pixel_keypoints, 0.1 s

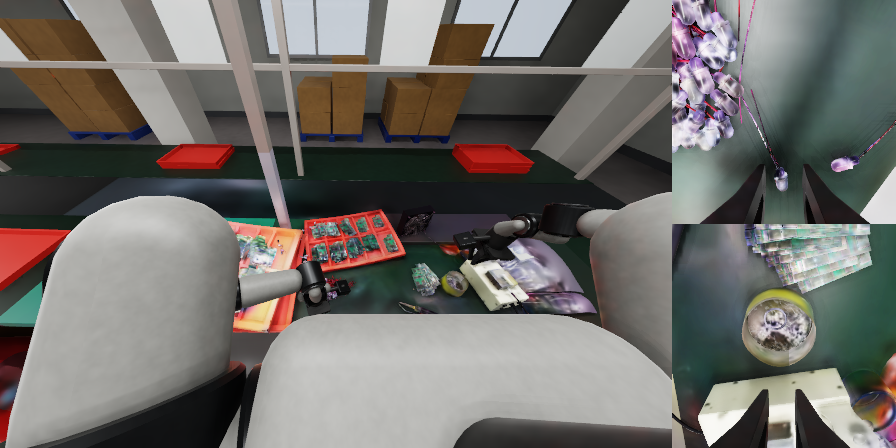R 428 113 587, -11 69 71, -3 -72 69, 14. L -60 286 636, 3 69 72, 35 67 -66, 20. Base. Camera 669, 1 -70 -72

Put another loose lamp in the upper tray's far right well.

R664517500640563494632545505 L478604501483631510482621492 B500500500
